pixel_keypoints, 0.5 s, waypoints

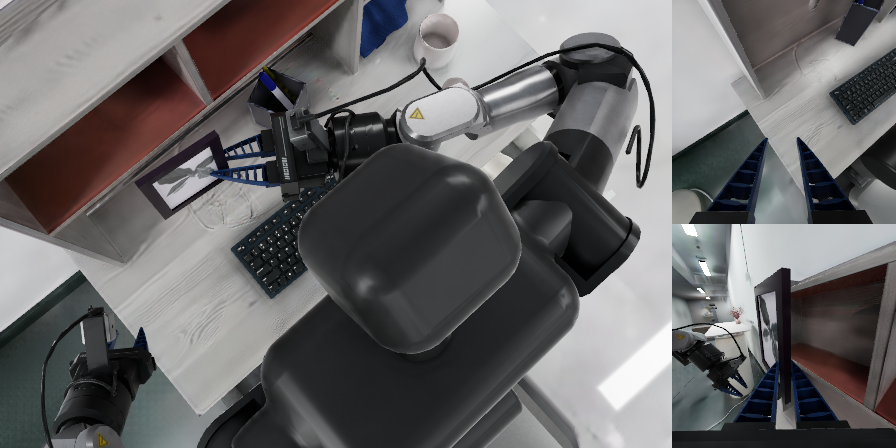R -159 -78 843, -98 15 -10, -17 -96 23, 15. L -345 185 1031, -7 -46 89, 99 -11 2, 38. Camera 1246, 0 -19 -98

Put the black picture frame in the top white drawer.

R499379505415411495413391493 L275741500312664500275669500
